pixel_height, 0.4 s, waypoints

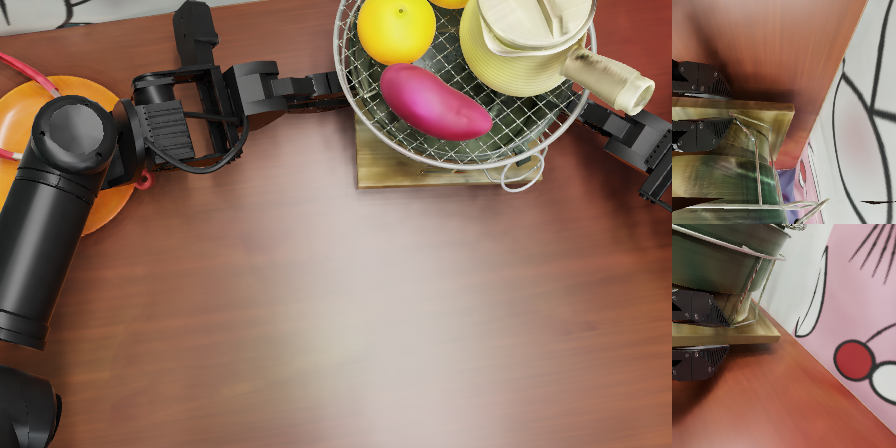R 238 881 325, -65 46 61, 59 81 1, 22. L 22 885 323, 80 54 26, 55 -83 4, 23. Camera 920, 0 98 18, 100 0 0

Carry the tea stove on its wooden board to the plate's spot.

R543076059503501501478 L357081056502500497477
